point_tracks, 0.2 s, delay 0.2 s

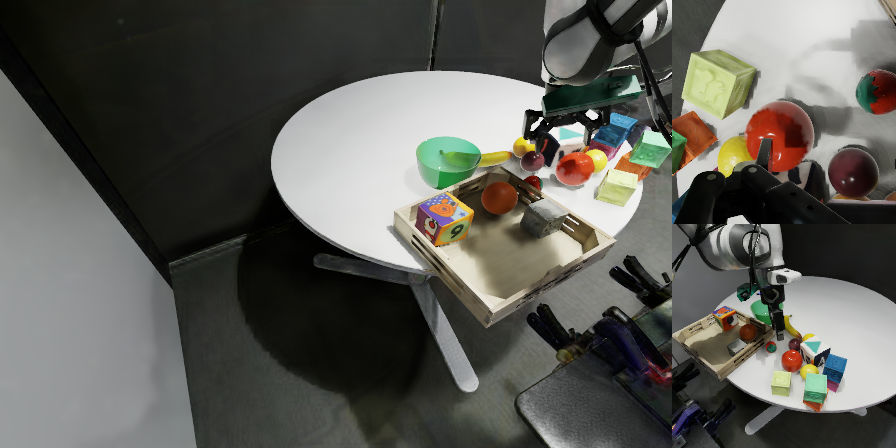R 496 -167 732, 35 68 65, -92 10 38, 88. Camera 554, -8 -70 -71
0: (566.6, 98.0, 0.654)
1: (590.8, 143.6, 0.711)
2: (532.9, 152.9, 0.752)

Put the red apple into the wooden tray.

0: (574.2, 92.5, 0.663)
1: (602.1, 134.9, 0.716)
2: (544.5, 148.6, 0.759)
